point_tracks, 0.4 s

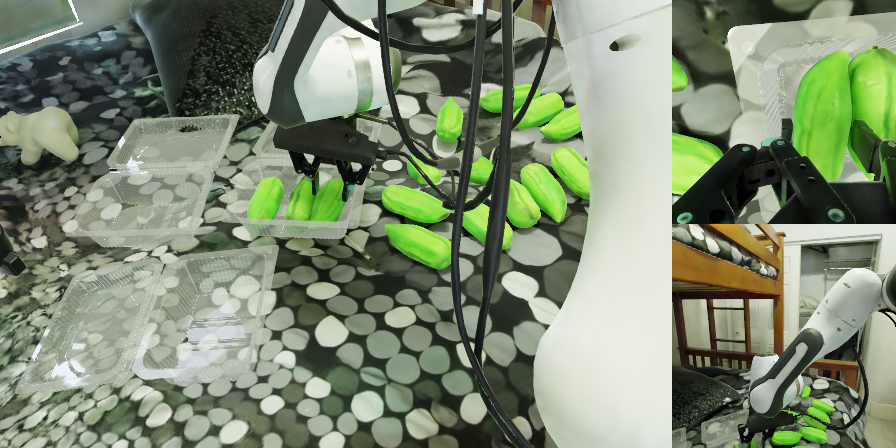R -9 -54 1038, -2 72 70, -96 -20 18, 47. Camera 724, -10 -74 -67
0: (331.7, 131.0, 0.954)
1: (350.5, 194.8, 1.032)
2: (311.1, 187.1, 1.044)

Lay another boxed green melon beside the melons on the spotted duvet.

0: (329.8, 143.2, 0.976)
1: (347.1, 205.1, 1.054)
2: (308.6, 197.2, 1.065)
